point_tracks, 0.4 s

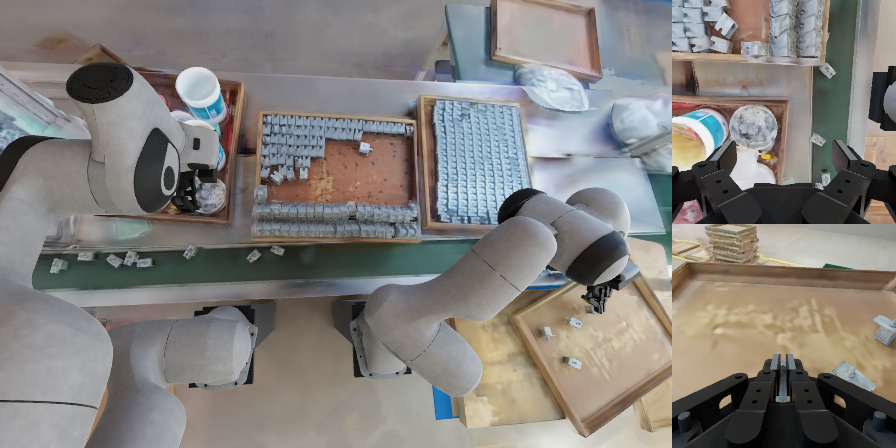R 850 267 967, 34 88 34, -88 42 -23, 6. L -302 -83 657, -10 25 96, 4 97 -24, 85. Camera 960, 10 -24 -96
0: (598.2, 276.2, 0.926)
1: (602.4, 304.8, 0.970)
2: (597.1, 308.7, 0.964)
10: (175.5, 161.8, 0.542)
11: (196.4, 209.1, 0.645)
12: (199.8, 164.2, 0.670)

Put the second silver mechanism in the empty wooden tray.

0: (597.8, 274.9, 0.935)
1: (603.9, 302.0, 0.980)
2: (595.4, 307.9, 0.972)
